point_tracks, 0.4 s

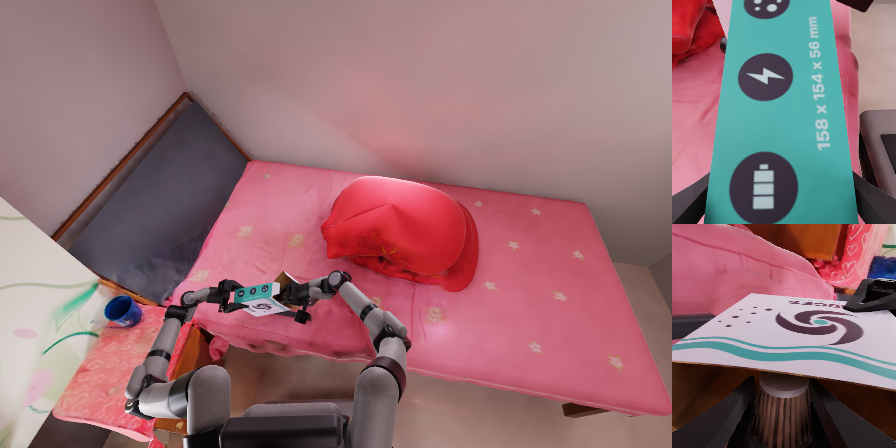R -202 277 1145, -85 35 39, -51 -43 -74, 33. L -327 273 1135, 92 18 34, 4 83 -55, 56. Camera 1214, 2 -62 -79
0: (307.9, 290.5, 1.098)
1: (285.9, 300.8, 1.164)
2: (276.7, 297.2, 1.125)
10: (212.2, 295.0, 1.094)
11: (245.6, 308.6, 1.114)
12: (248.1, 288.5, 1.156)

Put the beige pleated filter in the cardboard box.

0: (308.5, 290.5, 1.101)
1: (287.9, 301.3, 1.173)
2: (275.9, 296.5, 1.123)
10: (211.2, 295.2, 1.093)
11: (244.8, 308.0, 1.115)
12: (247.0, 289.1, 1.155)
